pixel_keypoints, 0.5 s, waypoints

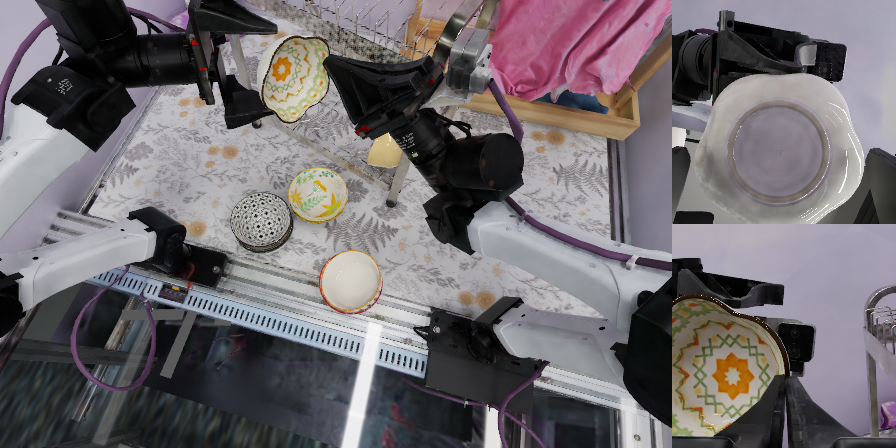R 2 -186 413, -65 -68 -34, 52 -72 46, 2. L -76 -183 421, 99 -10 9, 1 -62 -78, 91. Camera 705, 0 -41 -91

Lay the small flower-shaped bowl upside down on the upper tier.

R562378501498267505505255500 L339284491437194484449336495
